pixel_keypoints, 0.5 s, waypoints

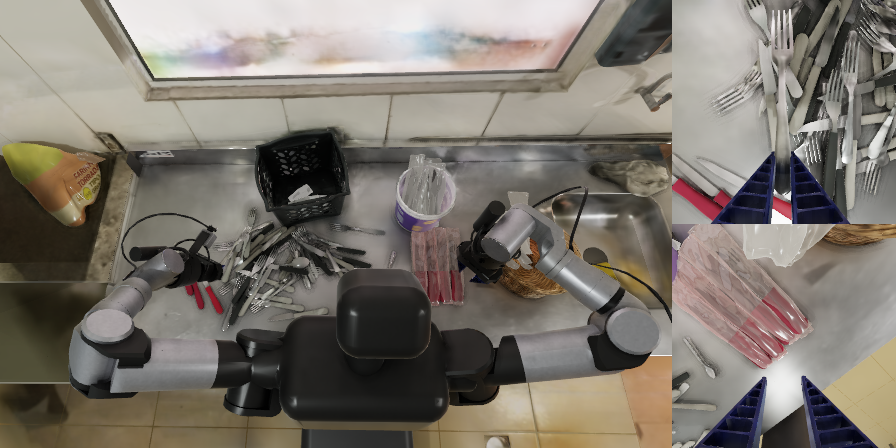R 358 139 1060, 1 39 92, 70 65 -28, 35. L -350 125 1177, 29 -1 96, 89 37 -27, 15. Camera 1219, -2 -39 -92

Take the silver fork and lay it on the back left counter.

R644556501621564502639588499 L332519571352507570346506563
